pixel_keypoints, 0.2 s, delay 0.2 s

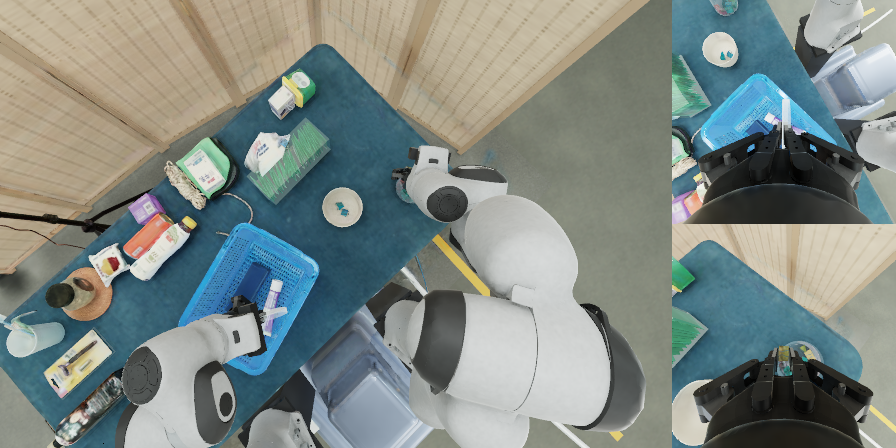R 207 -144 914, 1 -33 94, 99 11 3, 17. L -177 214 758, 26 3 97, 25 96 -10, 3. Camera 1016, 0 -10 -99

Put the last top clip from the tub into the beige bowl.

R564419505556407505562412506 L394661500425644500423634499
